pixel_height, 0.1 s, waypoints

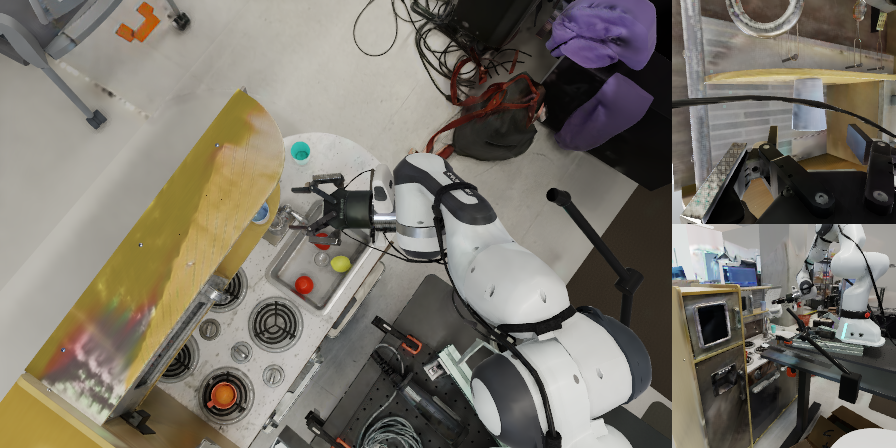R -85 1190 215, -97 26 5, -5 0 -100, 71. Camera 1562, 0 99 15, 100 0 0

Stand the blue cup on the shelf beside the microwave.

R302211377499500500499
